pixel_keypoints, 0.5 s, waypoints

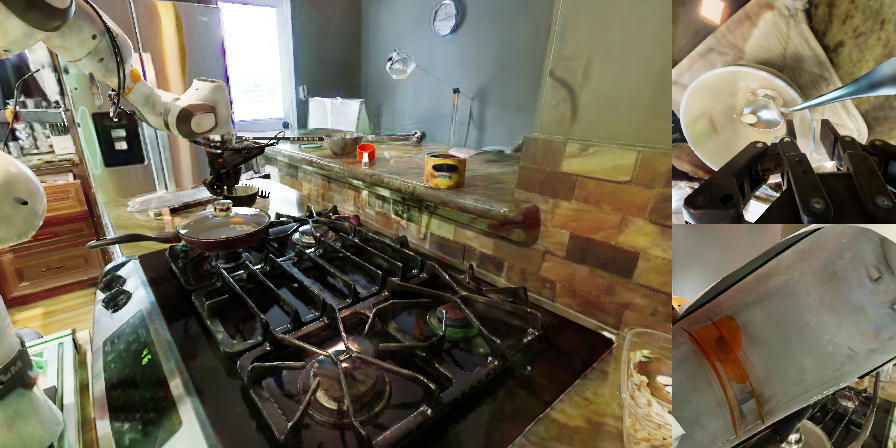R -330 -75 1101, -4 82 57, -49 48 -73, 29. Camera 384, -2 -93 -36

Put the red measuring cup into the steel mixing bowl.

R386389475399438482385450477
